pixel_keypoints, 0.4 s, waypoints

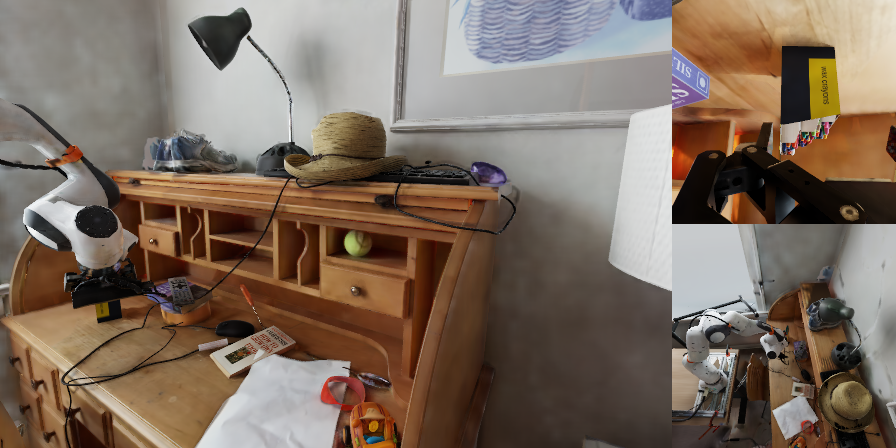R -627 174 889, -47 52 71, -80 9 -60, 84. Camera 460, 1 -98 -19

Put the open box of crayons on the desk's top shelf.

R272585561296605555249619554
